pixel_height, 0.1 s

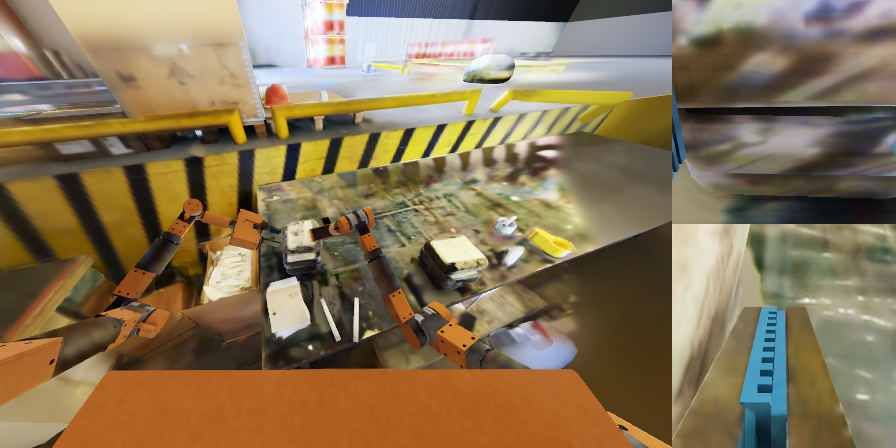R -52 552 559, -23 73 64, 94 0 34, 0. L -251 553 536, 80 58 16, 19 0 -98, 64. Base. Camera 704, -1 67 74, 100 2 0

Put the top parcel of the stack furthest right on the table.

R325234146500500500500 L277238147500500500501
